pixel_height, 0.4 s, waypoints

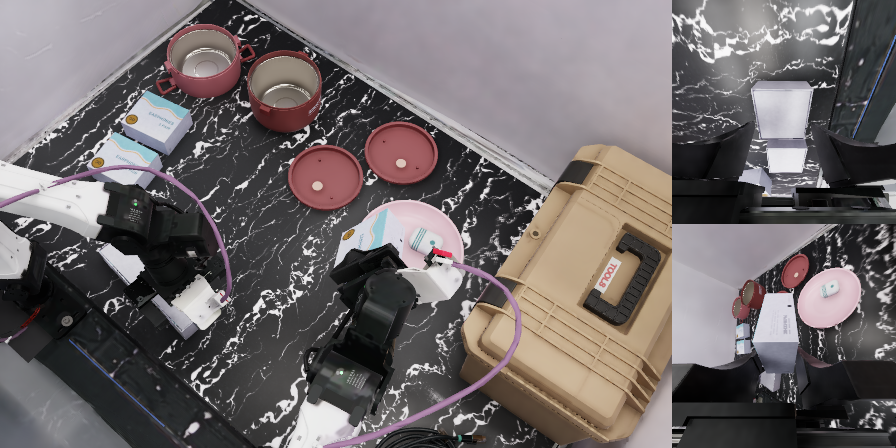R 69 882 383, 18 44 88, 64 63 -45, 46. L -234 1066 413, 21 95 -22, -70 -1 -71, 91. Camera 1131, 3 89 45, 100 -3 0

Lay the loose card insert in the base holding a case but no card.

R333275199503488531494 L161245141500499498501
